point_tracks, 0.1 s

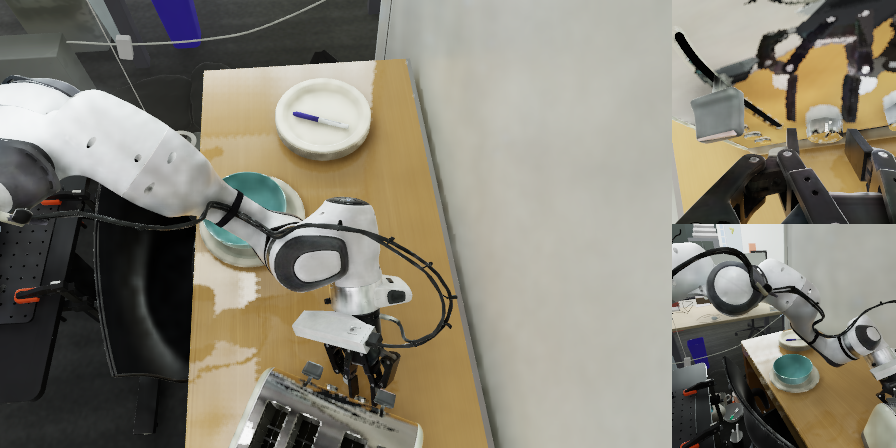R 50 295 831, 10 97 24, -81 -7 59, 42. Camera 930, 1 -46 -89
0: (359.1, 331.2, 0.802)
1: (380.4, 399.5, 0.813)
2: (350.1, 389.5, 0.850)

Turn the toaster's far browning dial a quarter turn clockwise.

0: (357.9, 331.5, 0.802)
1: (377.7, 399.6, 0.814)
2: (349.5, 390.1, 0.848)
